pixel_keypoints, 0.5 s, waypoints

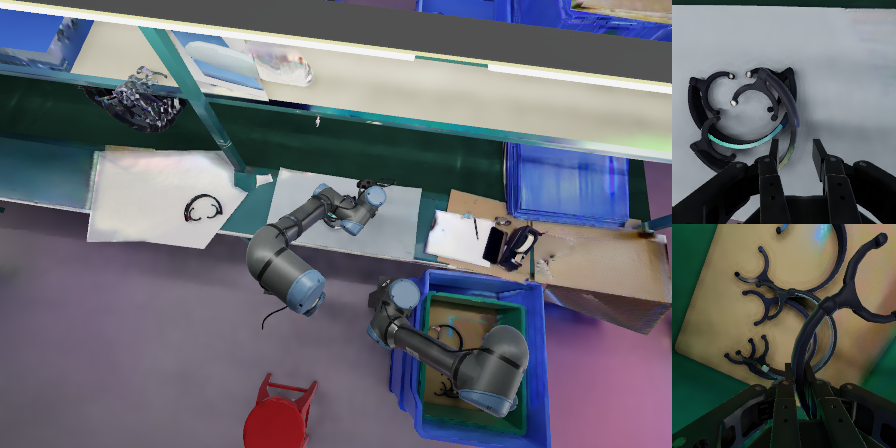R 615 717 1408, 0 28 96, 94 -32 9, 12. L 102 -65 1394, -13 10 99, 99 9 12, 34. Camera 1429, 0 -27 -96

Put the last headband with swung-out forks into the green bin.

R636736572624730567628727566 L528472500527479499518478500
